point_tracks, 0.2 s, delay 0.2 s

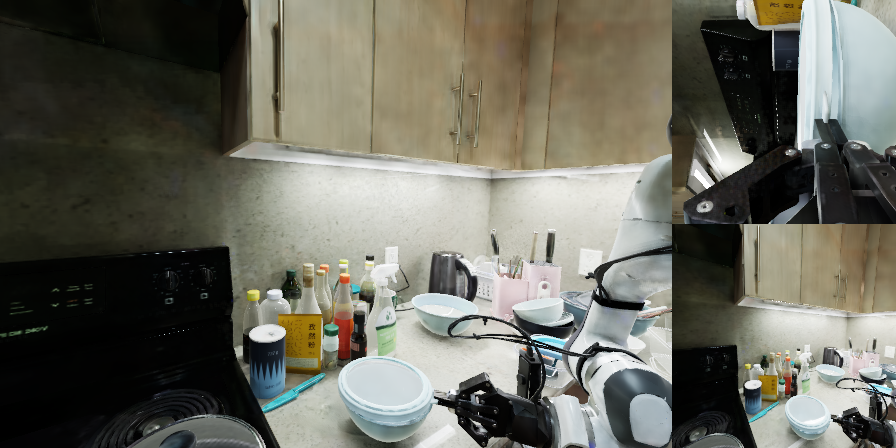R 199 332 535, -93 -6 36, -3 100 8, 3. Camera 469, 2 -100 -9
0: (513.2, 417.1, 0.492)
1: (440.8, 392.3, 0.534)
2: (440.0, 403.6, 0.536)

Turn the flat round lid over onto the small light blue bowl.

0: (515.5, 418.1, 0.491)
1: (442.7, 393.5, 0.531)
2: (441.9, 403.5, 0.533)
